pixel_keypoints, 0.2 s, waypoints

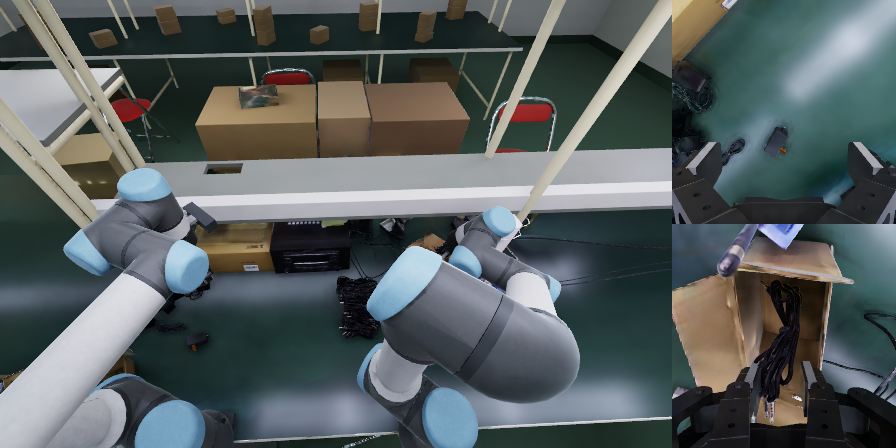R 340 95 994, -21 36 91, -69 60 -40, 26. L -353 115 765, 0 65 76, 78 48 -41, 85. Camera 967, 0 -66 -75

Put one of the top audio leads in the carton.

R621530517603544509599550519 L344525500
